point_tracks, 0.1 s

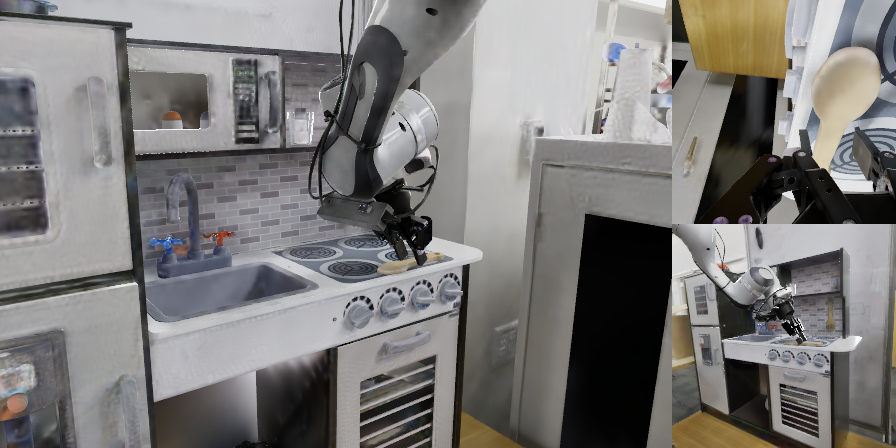R 133 55 954, 38 77 51, -66 -15 73, 41. Camera 273, 0 -98 -21
0: (389.0, 201.5, 0.893)
1: (425.1, 258.8, 0.932)
2: (398.6, 252.0, 0.976)

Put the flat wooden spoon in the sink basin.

0: (389.3, 202.9, 0.894)
1: (425.2, 260.2, 0.933)
2: (398.4, 253.1, 0.978)
